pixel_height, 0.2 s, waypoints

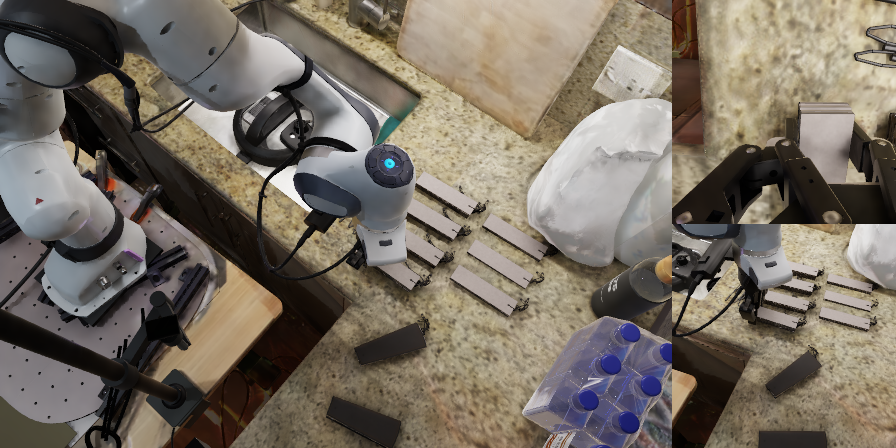R 66 985 375, -3 100 -1, 59 2 81, 35. Camera 1157, 0 91 41, 100 0 0

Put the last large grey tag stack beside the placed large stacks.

R374256164501500497466
